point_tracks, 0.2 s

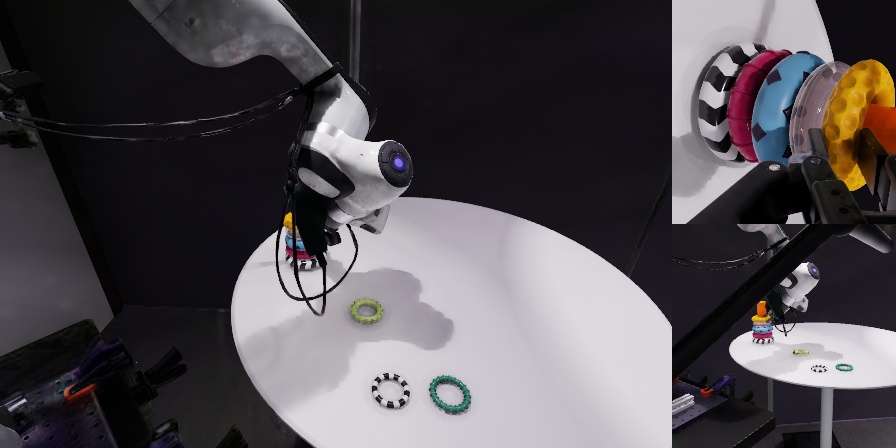R -58 1 789, -42 25 87, -35 -93 10, 24. Camera 501, -1 -88 -48
0: (332.3, 209.2, 0.685)
1: (313.9, 233.4, 0.787)
2: (307.1, 215.3, 0.791)

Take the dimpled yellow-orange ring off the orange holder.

0: (332.3, 209.3, 0.685)
1: (312.1, 228.6, 0.788)
2: (309.0, 220.3, 0.790)
